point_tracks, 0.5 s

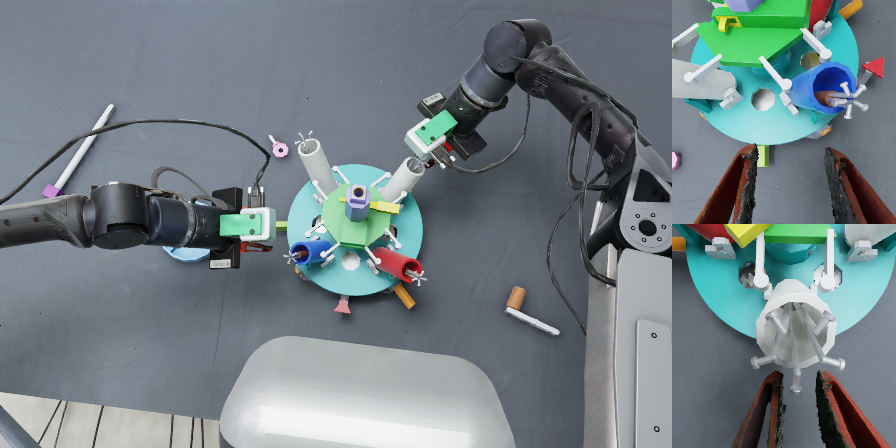R 142 -106 939, -39 53 75, -62 -76 20, 16. L -105 14 886, 64 9 76, -1 99 -12, 34. Camera 1027, 0 -26 -96
0: (472.5, 102.5, 0.849)
1: (436.2, 163.8, 0.936)
2: (421.0, 146.6, 0.943)
10: (196.5, 226.0, 0.795)
11: (263.6, 252.2, 0.883)
12: (264.4, 215.0, 0.889)

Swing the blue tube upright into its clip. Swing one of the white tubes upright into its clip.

0: (472.3, 102.4, 0.849)
1: (436.0, 163.7, 0.936)
2: (420.9, 146.7, 0.943)
10: (206.5, 247.9, 0.806)
11: (269.5, 269.9, 0.898)
12: (266.9, 232.8, 0.907)
